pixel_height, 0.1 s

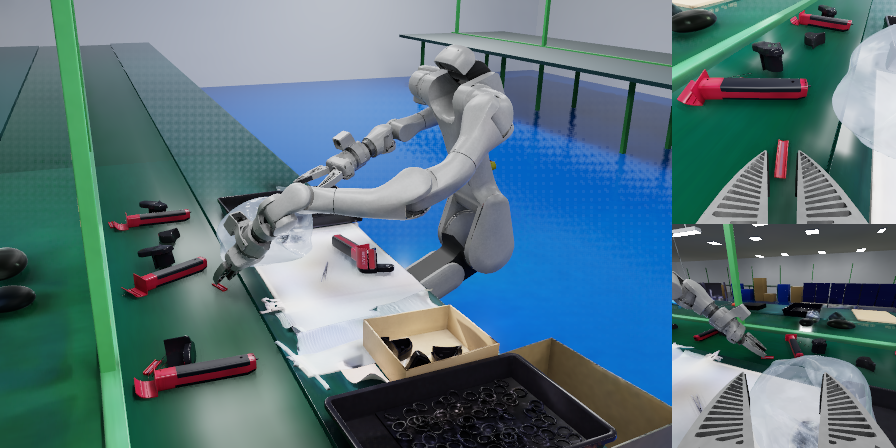R -87 616 2022, -73 31 -61, -64 0 77, 96. L -309 784 1719, -50 72 48, 69 0 73, 35. Camera 803, 0 34 94, 100 0 0

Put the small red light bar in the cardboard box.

R308186187500500500502 L222279012499501501501
